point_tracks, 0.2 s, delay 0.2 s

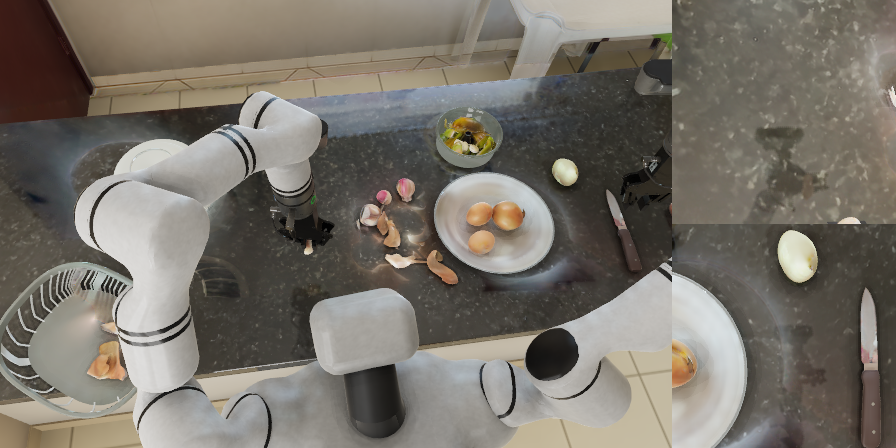R 488 -34 863, 1 52 85, 100 -1 0, 20. L -45 32 899, 7 44 89, 99 9 -12, 13. Camera 883, 0 -52 -85
0: (676.2, 156.3, 0.761)
1: (624.0, 203.0, 0.863)
2: (648.6, 202.8, 0.863)
10: (300.6, 209.7, 0.792)
11: (319.2, 243.8, 0.897)
12: (299.8, 241.9, 0.901)

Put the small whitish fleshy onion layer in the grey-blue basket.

0: (676.2, 156.1, 0.761)
1: (624.0, 203.0, 0.863)
2: (648.7, 202.7, 0.863)
10: (256.3, 216.6, 0.785)
11: (275.9, 250.6, 0.890)
12: (264.3, 249.6, 0.892)
